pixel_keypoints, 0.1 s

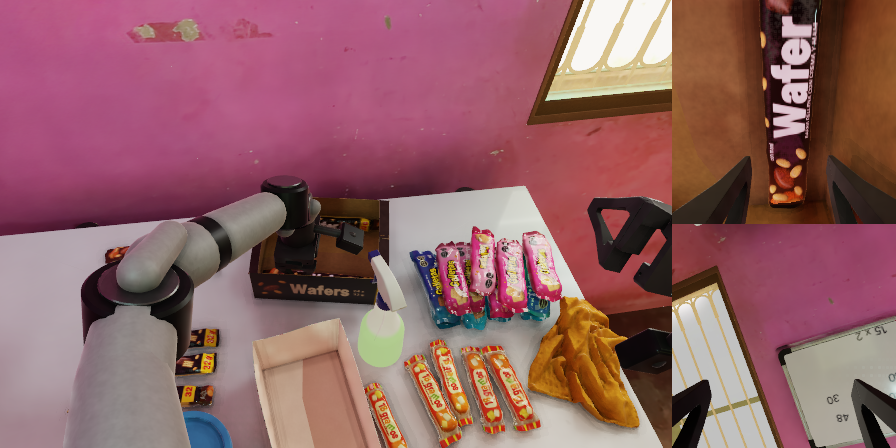R 291 -4 477, -14 -45 88, -94 -22 -26, 89. L -63 80 888, 0 68 73, -9 73 -68, 47. Camera 778, 0 -64 -77

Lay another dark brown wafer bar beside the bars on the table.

R884600504 L460498515461587514467547510
